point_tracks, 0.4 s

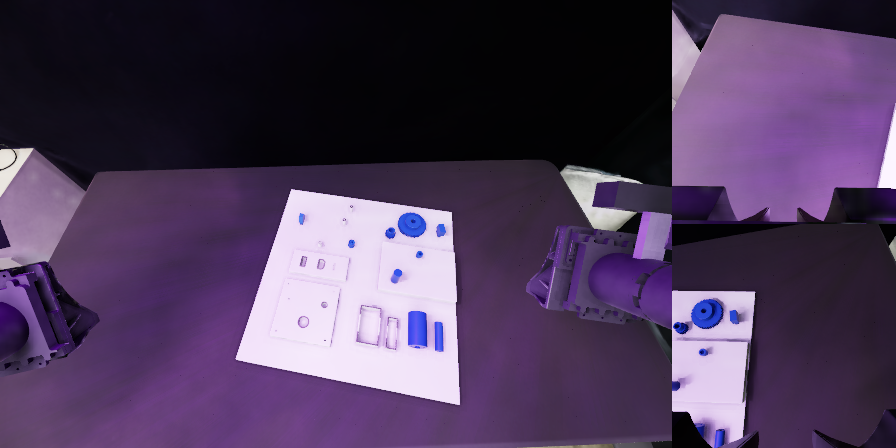R 301 95 399, 6 -8 100, 99 13 -4, 46. L -323 126 359, -15 -16 98, 97 -20 12, 24. Camera 554, 0 -52 -85
0: (635.1, 330.7, 0.280)
1: (526.4, 288.6, 0.400)
2: (574.4, 295.2, 0.398)
10: (-23.0, 394.6, 0.242)
11: (98.4, 320.0, 0.361)
12: (61.1, 328.2, 0.356)

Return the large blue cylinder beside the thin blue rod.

0: (664.4, 328.3, 0.271)
1: (543.6, 280.3, 0.390)
2: (593.1, 283.1, 0.388)
10: (-23.1, 394.4, 0.242)
11: (98.8, 319.9, 0.362)
12: (60.7, 328.3, 0.356)
